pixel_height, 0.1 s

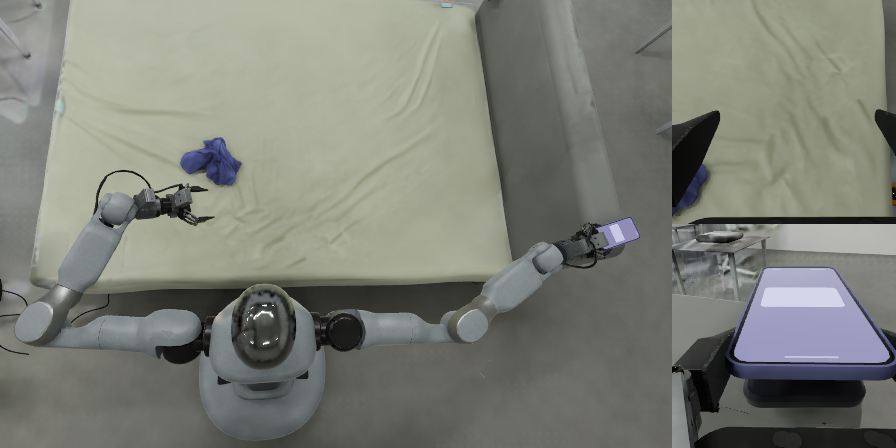R 1130 1179 324, 94 16 31, 31 1 -95, 83. L -193 1366 431, 83 50 25, 29 -1 -96, 98. Camera 1723, 16 95 26, 99 -17 0

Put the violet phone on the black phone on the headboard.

R605237540499500499478 L211204357500500500501
